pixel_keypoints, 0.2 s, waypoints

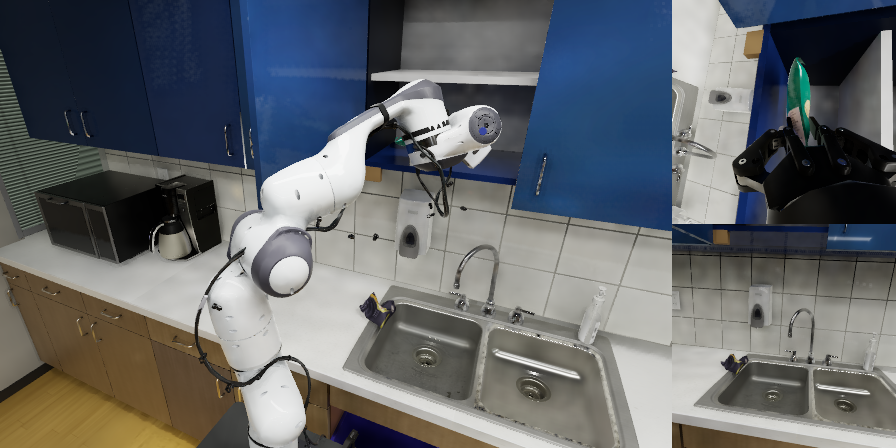R 267 -234 1055, -4 -15 99, -1 -99 -15, 32. Camera 962, 0 -91 -41

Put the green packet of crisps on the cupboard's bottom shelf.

R605362563592382555593359558
